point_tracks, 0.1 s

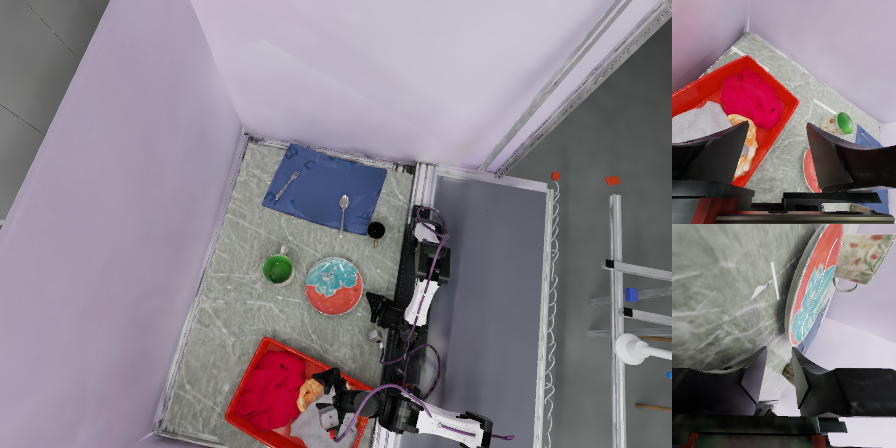R 127 272 1407, -79 -15 60, -50 -43 -76, 38. L -53 477 1085, -95 10 30, -14 -98 -13, 87. Camera 1460, 0 -28 -96
0: (399.5, 307.3, 1.335)
1: (373.9, 300.3, 1.429)
2: (367.2, 295.9, 1.385)
10: (358.2, 393.7, 1.050)
11: (314.4, 374.8, 1.078)
12: (320.0, 409.8, 1.092)

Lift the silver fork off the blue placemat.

0: (400.4, 306.6, 1.312)
1: (374.3, 299.6, 1.406)
2: (367.4, 294.9, 1.362)
10: (358.2, 393.7, 1.050)
11: (314.3, 374.8, 1.078)
12: (320.0, 409.8, 1.092)
